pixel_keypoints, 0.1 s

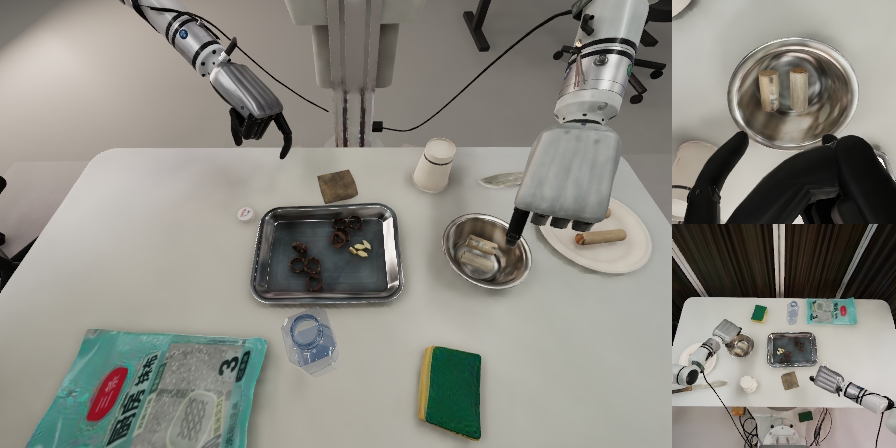R -144 -146 539, 4 43 90, 93 33 -19, 84, tips -42 75 135, -52 145 140, -39 71 78, -49 76 61, -64 78 50. L 255 -2 403, -18 42 89, -47 75 -46, 53, tips 24 87 130, 42 134 144, 33 73 79, 47 77 69, 61 81 58. Camera 469, -4 -54 -84

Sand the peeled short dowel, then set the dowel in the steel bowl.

done
